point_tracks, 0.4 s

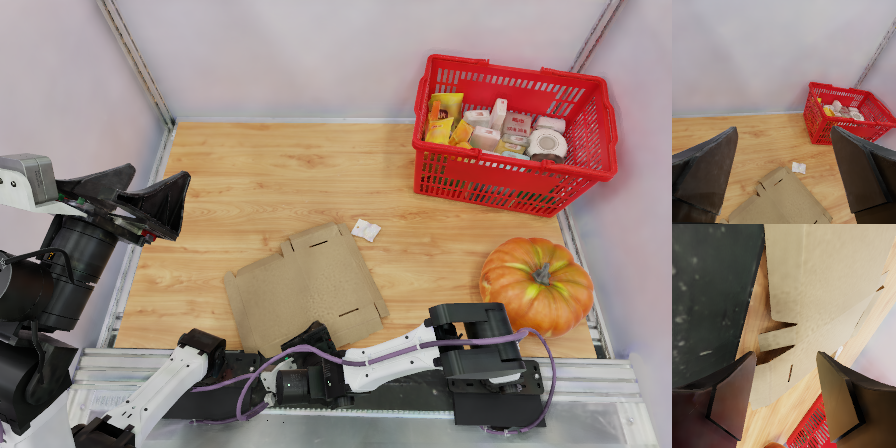R -38 255 904, -32 -13 94, -33 -91 -24, 61. L -230 -62 504, 29 -91 31, 90 15 -40, 90. Camera 952, -2 -50 -87
0: (336.4, 363.2, 0.792)
1: (324.9, 354.2, 0.914)
2: (312.7, 323.2, 0.894)
10: (105.1, 265.2, 0.467)
11: (183.7, 178.9, 0.482)
12: (119.2, 169.9, 0.526)

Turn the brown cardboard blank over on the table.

0: (336.3, 365.9, 0.806)
1: (323.1, 353.3, 0.928)
2: (313.2, 323.5, 0.905)
10: (105.0, 265.2, 0.466)
11: (183.6, 178.9, 0.482)
12: (119.1, 169.9, 0.526)
